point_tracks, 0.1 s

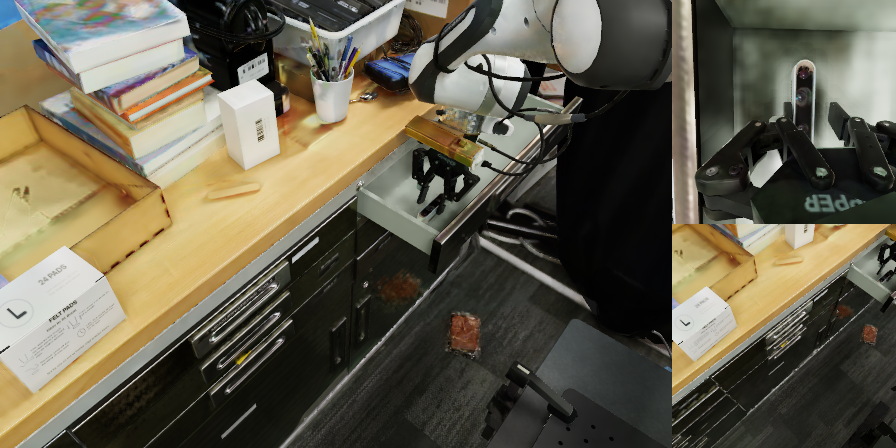R 188 -41 1037, -23 83 51, -75 -48 45, 39. Camera 935, 0 -69 -73
0: (452.0, 148.6, 0.976)
1: (443.6, 210.4, 1.024)
2: (418.9, 196.5, 1.050)

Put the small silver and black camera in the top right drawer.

0: (454.5, 143.4, 0.964)
1: (445.3, 206.0, 1.013)
2: (420.5, 192.0, 1.039)
